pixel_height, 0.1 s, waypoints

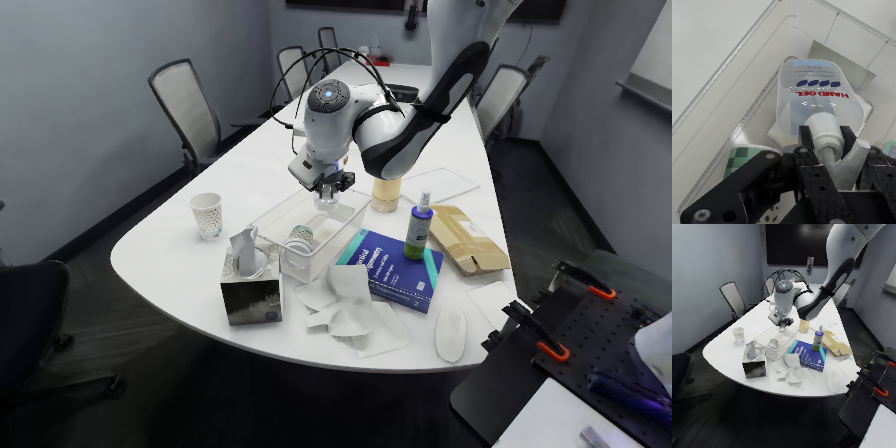R -6 427 736, -1 84 54, 100 -1 3, 25. Camera 597, 3 58 81, 100 -4 0

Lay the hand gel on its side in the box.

R324209117502497501475
